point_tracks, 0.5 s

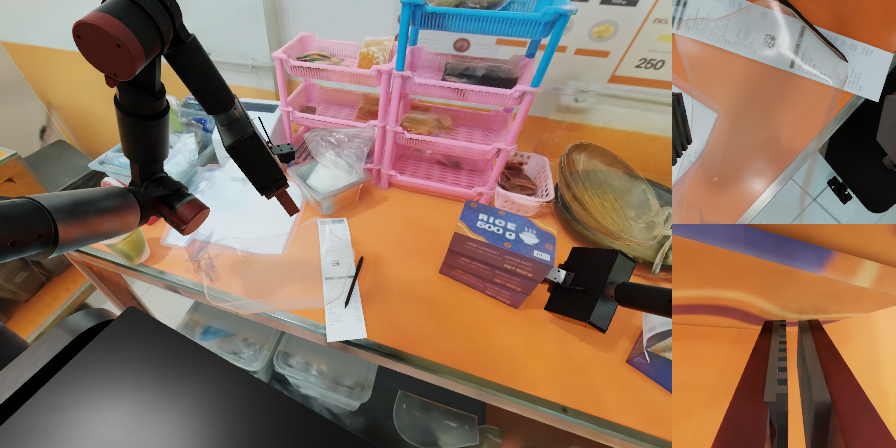R 438 115 698, -20 0 98, 48 -87 10, 4. L -88 -50 547, 35 59 73, 40 61 -69, 70. Base. Head 27 46. Camera 608, 0 -70 -72
0: (590.8, 287.5, 0.580)
1: (534.4, 281.8, 0.697)
2: (539.1, 271.9, 0.699)
10: (245.7, 140.1, 0.460)
11: (292.4, 210.3, 0.516)
12: (277.3, 181.5, 0.578)
base: (0.000, 0.000, 0.000)
head: (0.468, 0.801)

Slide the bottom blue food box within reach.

0: (583.2, 279.2, 0.589)
1: (527.0, 275.5, 0.704)
2: (530.8, 265.9, 0.707)
10: (289.6, 143.0, 0.494)
11: (332.6, 205.2, 0.545)
12: (326.8, 182.7, 0.596)
base: (0.000, 0.000, 0.001)
head: (0.466, 0.800)
